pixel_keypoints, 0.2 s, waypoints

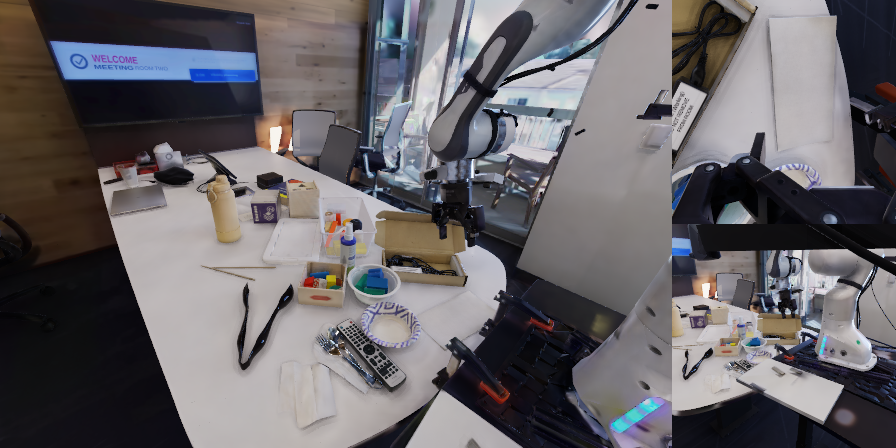R 320 50 743, 11 97 22, 42 16 -89, 88. Camera 591, 1 -88 -47

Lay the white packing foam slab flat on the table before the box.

done
